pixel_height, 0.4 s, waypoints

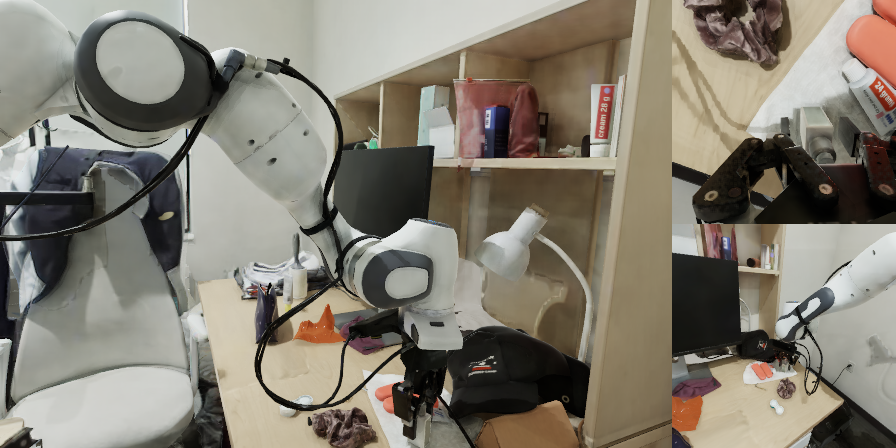R 149 426 608, -1 100 -1, 66 2 75, 51. Camera 460, 0 14 99, 100 -2 0

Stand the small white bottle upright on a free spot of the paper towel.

R417377122500500500537
